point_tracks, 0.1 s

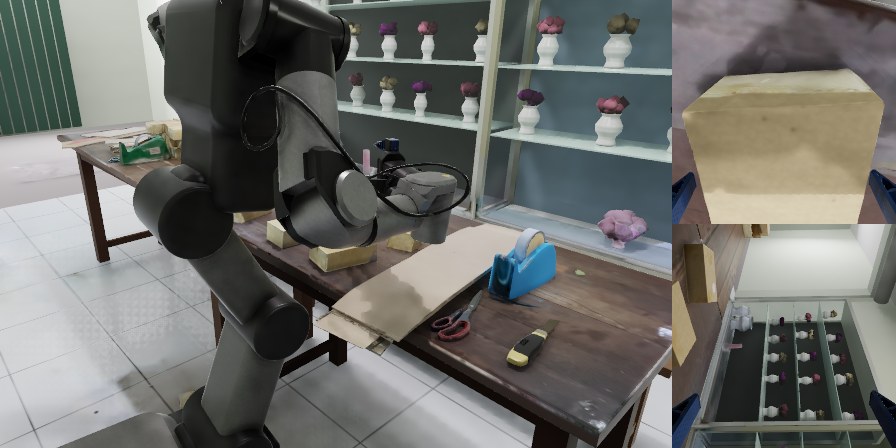R 96 -129 1118, -31 -34 89, 0 -93 -36, 101. L -281 -66 1479, 5 91 41, -82 -20 54, 100. Camera 514, 0 -93 -36
0: (399.5, 181.7, 1.011)
1: (376.9, 193.2, 1.140)
2: (378.3, 142.1, 1.097)
10: (238.9, 164.7, 1.430)
11: (230.4, 198.9, 1.512)
12: (258.4, 206.0, 1.447)

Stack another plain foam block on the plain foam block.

0: (399.4, 181.5, 1.011)
1: (376.8, 193.1, 1.140)
2: (378.2, 142.0, 1.097)
10: (239.2, 170.3, 1.436)
11: (230.4, 204.1, 1.518)
12: (258.5, 211.5, 1.452)
